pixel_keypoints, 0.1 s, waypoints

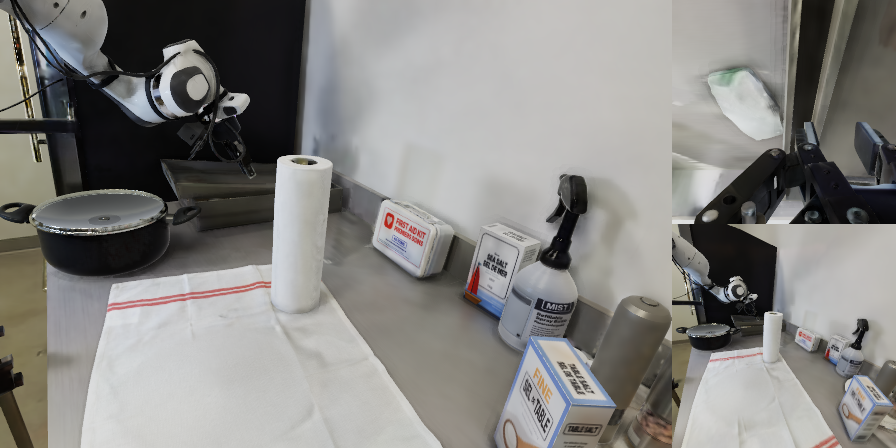R -236 -143 1065, 33 73 59, -54 -37 75, 34. Camera 448, 9 -92 -39

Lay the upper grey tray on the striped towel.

R392363499418426497409416503
